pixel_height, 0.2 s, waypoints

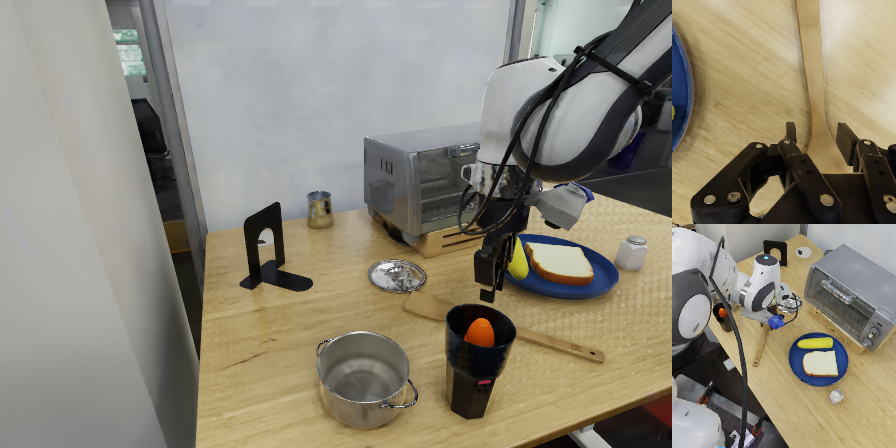R 249 353 493, 2 100 -6, -64 -4 -77, 43. Camera 417, -1 42 91, 100 3 0

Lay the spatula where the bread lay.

R492291066506491501499
